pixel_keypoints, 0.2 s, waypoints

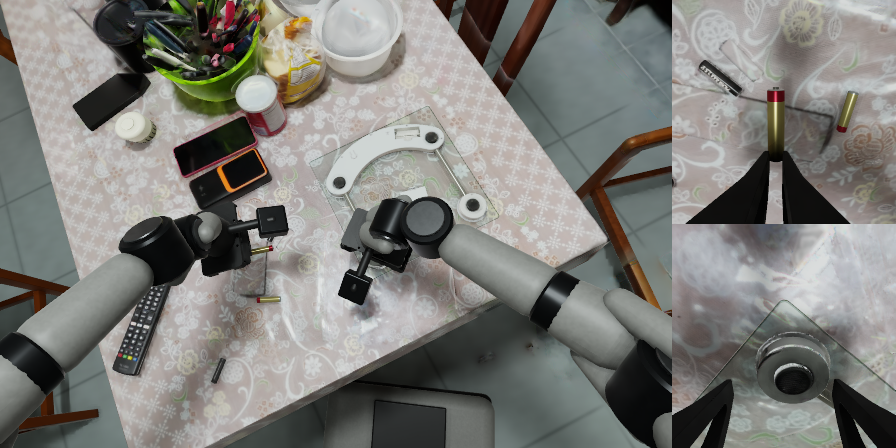R 77 47 793, 13 31 94, -90 -36 24, 64. L -152 45 756, 26 27 93, 21 92 -33, 8. Camera 809, -11 -31 -95

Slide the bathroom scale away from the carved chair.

R539511505564554506517527505 L373513500411550501409531499
